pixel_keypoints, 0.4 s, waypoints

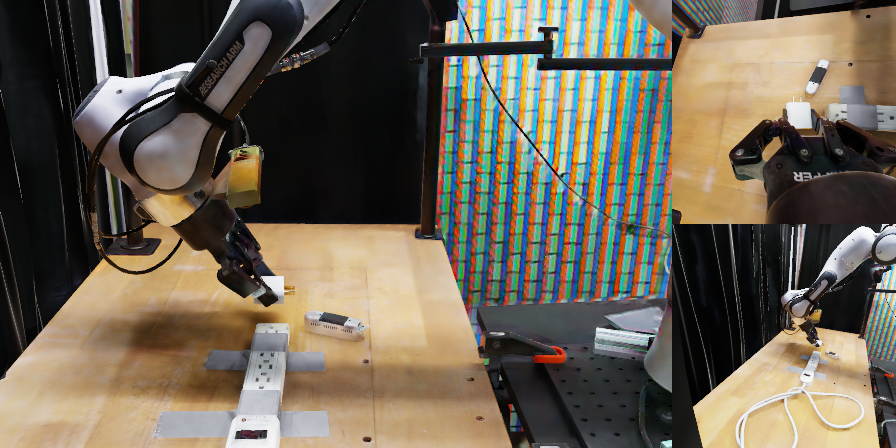R -94 88 981, 56 68 47, 9 52 -85, 42. Camera 468, 0 -94 -34

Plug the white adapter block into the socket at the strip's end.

R398468407446543421438564464
